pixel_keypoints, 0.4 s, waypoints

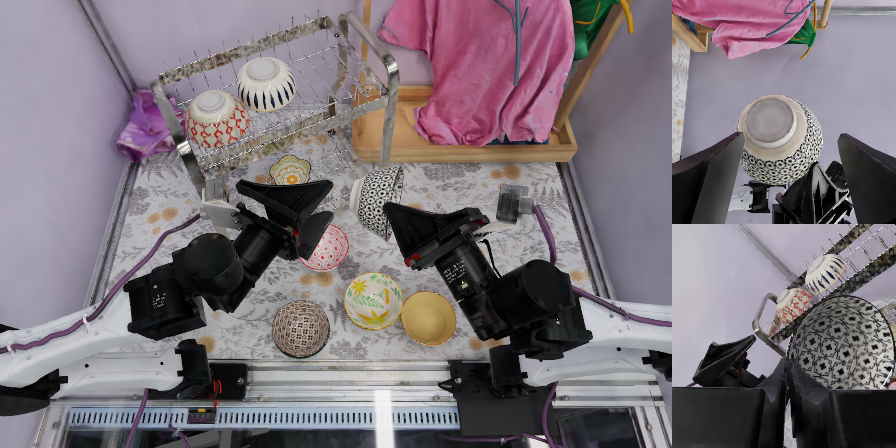R 80 -21 603, -46 -84 28, 56 -4 83, 2. L -21 -31 646, 53 -74 41, -2 -50 -87, 77. Camera 965, -1 -50 -87

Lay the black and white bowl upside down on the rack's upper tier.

R609590481559467477564468473 L437565502485437500488495505
